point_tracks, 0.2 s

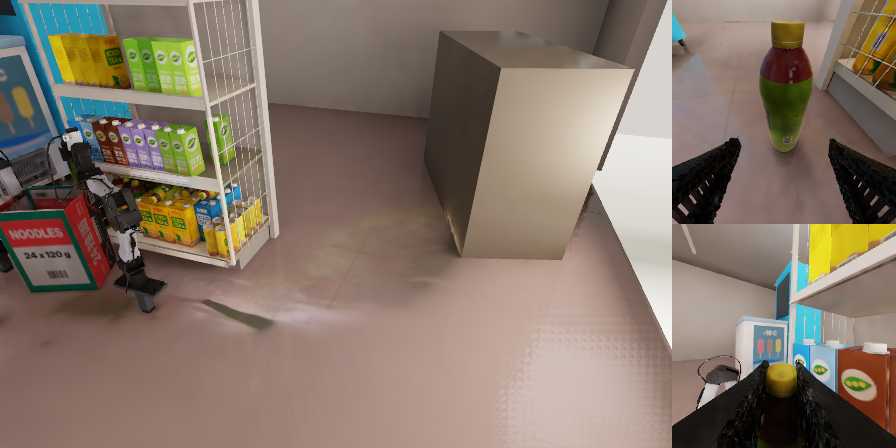R -1051 -341 1552, -58 -73 36, 77 -34 54, 30. L -1373 -98 2102, 50 -6 86, 84 29 -47, 94. Camera 1074, 0 -85 -53
0: (79.3, 157.9, 1.509)
1: (61.6, 138.8, 1.539)
2: (76.0, 136.0, 1.566)
10: (53.1, 206.0, 1.999)
11: (84.1, 208.5, 2.076)
12: (72.8, 202.8, 2.129)

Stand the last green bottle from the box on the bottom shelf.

0: (85.6, 160.8, 1.508)
1: (72.3, 140.4, 1.547)
2: (85.2, 138.3, 1.567)
10: (59.7, 205.3, 2.024)
11: (90.2, 205.4, 2.098)
12: (78.8, 199.8, 2.151)
